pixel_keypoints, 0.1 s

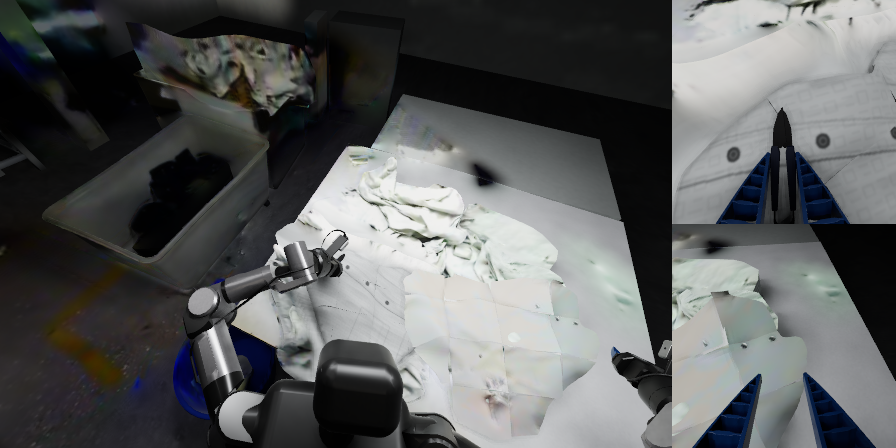R 766 349 758, 38 -13 92, 86 41 -30, 40. L -1 144 1059, 36 7 93, 75 57 -34, 23. Camera 1099, 3 -63 -77

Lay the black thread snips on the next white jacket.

R815739500771686502801706498 L487561500502560504497555496
